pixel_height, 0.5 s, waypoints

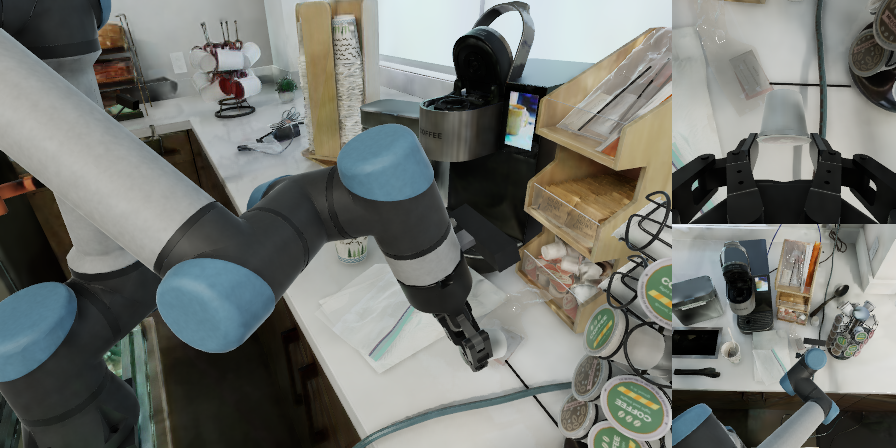R 128 400 391, 35 93 12, 28 2 -96, 46. Camera 488, -4 48 87, 100 8 0

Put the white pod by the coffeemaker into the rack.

R533229292498572514460
